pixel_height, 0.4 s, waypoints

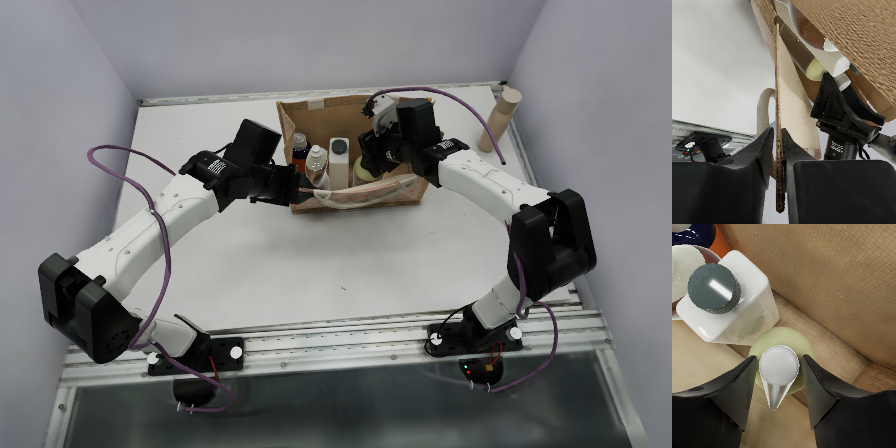R 78 714 549, -55 59 59, 74 2 67, 46. L -60 657 419, 39 82 42, 17 -52 84, 6. Camera 866, 0 89 46, 100 1 0

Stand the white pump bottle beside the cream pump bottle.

R369160135501501500491 L308191208500500499494
